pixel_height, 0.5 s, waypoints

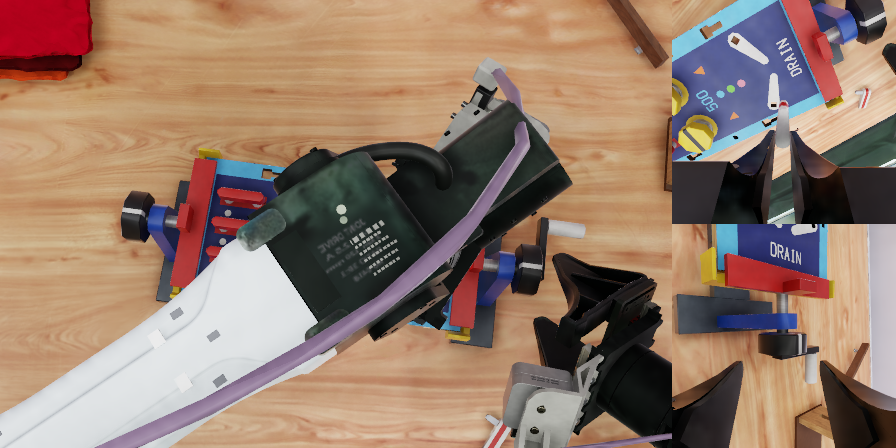R 182 623 88, -63 51 59, 9 -71 70, 63. L 56 566 101, 25 93 26, 82 -6 -57, 12. Camera 755, 0 97 24, 100 0 0

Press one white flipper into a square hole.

R552299132500500500501 L399275160499499510488
